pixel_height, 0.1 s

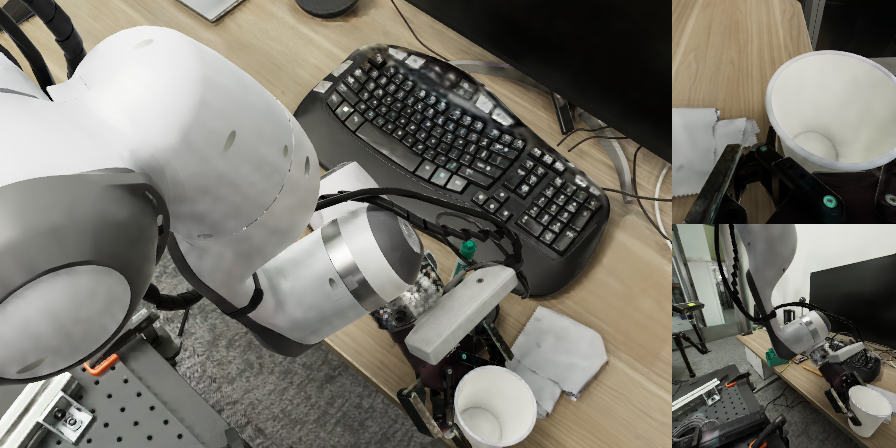R 176 824 239, 55 60 -59, -71 -4 -70, 79. Camera 873, 0 85 53, 100 0 0

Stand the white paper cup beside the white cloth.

R501416052501499495501
